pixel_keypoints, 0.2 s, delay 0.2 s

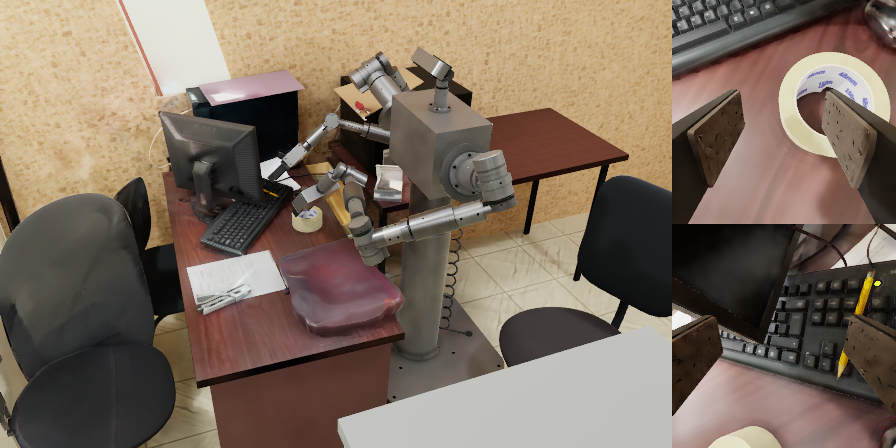R -230 -175 2260, -73 67 15, 6 -15 99, 78. L -120 -51 2134, -44 39 81, 71 -39 58, 50. Camera 1264, 0 -83 -56

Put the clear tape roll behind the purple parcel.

R462397500436431500441428500 L479457503473474504457487502
